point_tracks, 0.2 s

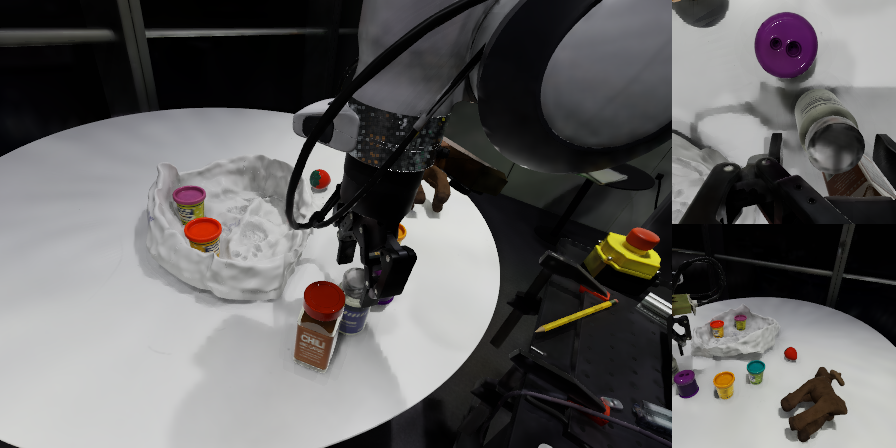R 25 69 403, -14 80 58, 36 59 -72, 66. Camera 366, 14 -80 -58
0: (376.5, 197.0, 0.333)
1: (343.2, 256.7, 0.434)
2: (371.6, 306.3, 0.372)

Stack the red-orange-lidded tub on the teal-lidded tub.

0: (391.8, 160.2, 0.310)
1: (352.4, 232.5, 0.410)
2: (385.9, 280.6, 0.349)
